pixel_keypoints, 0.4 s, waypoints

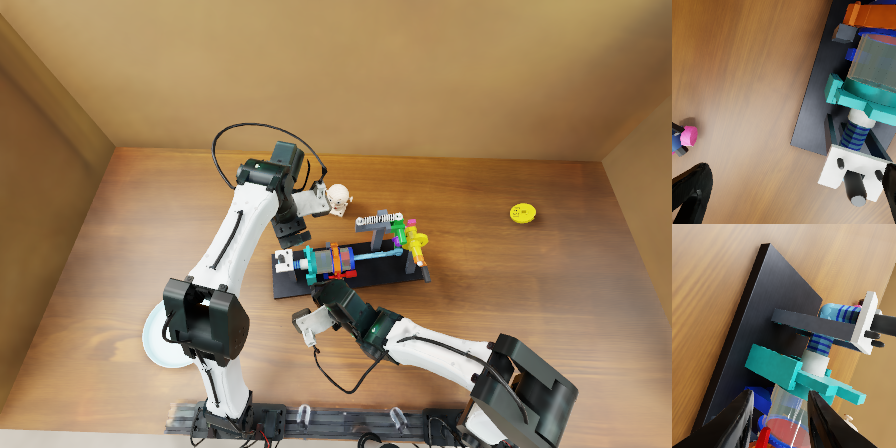R -42 161 824, -51 -18 84, -38 -82 -41, 32. L -105 1 816, 6 32 95, 38 87 -31, 94. Camera 895, 0 -49 -87

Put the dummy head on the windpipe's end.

R509631500488615502477587498 L470447559501485564463443548
